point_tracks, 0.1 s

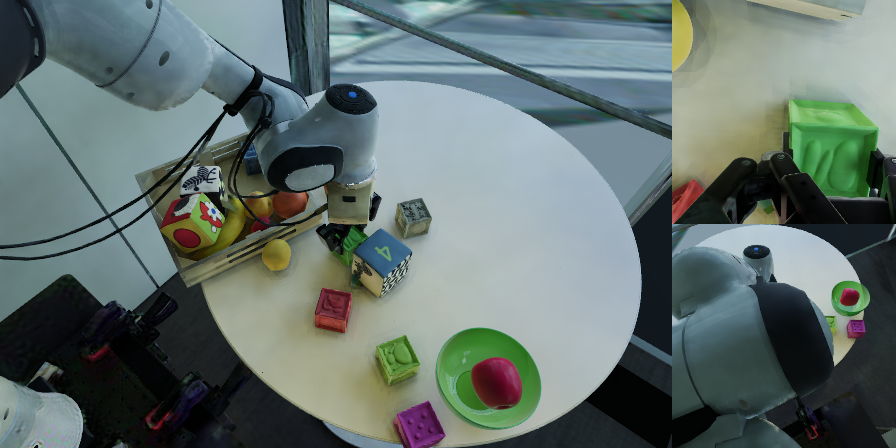R 24 34 870, 0 59 81, 74 -54 39, 50. Camera 758, 0 -59 -81
0: (350.1, 202.8, 0.773)
1: (335.3, 251.3, 0.856)
2: (361.3, 231.5, 0.883)

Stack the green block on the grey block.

0: (350.3, 198.9, 0.764)
1: (343.1, 242.3, 0.855)
2: (354.0, 234.0, 0.866)
